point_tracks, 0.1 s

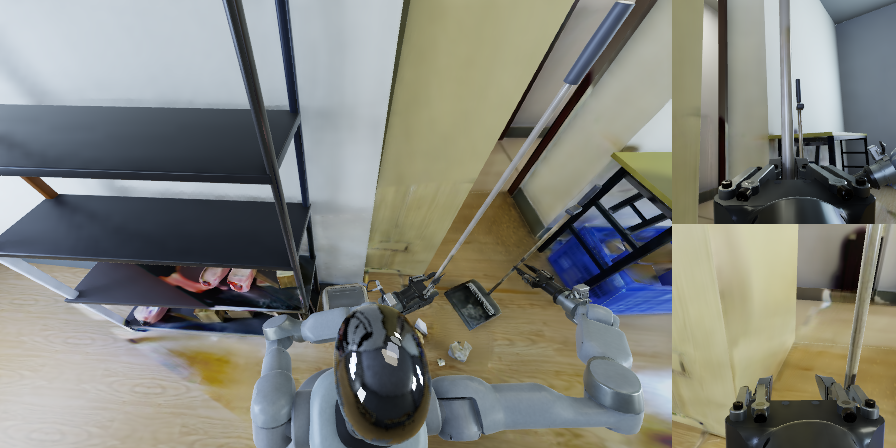R 798 184 1093, -21 -45 87, 97 -19 14, 48. L 373 174 892, 86 -49 14, 47 68 -56, 12. Camera 1491, -1 -65 -76
0: (546.7, 284.8, 0.989)
1: (513.9, 268.3, 1.089)
2: (527.7, 264.9, 1.098)
10: (413.9, 291.2, 0.876)
11: (445.1, 277.1, 0.883)
12: (438.6, 269.8, 0.901)

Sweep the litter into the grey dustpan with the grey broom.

0: (542.4, 280.3, 0.976)
1: (508.1, 264.2, 1.068)
2: (520.8, 259.6, 1.082)
10: (413.9, 291.3, 0.876)
11: (443.8, 275.7, 0.887)
12: (439.8, 271.2, 0.898)
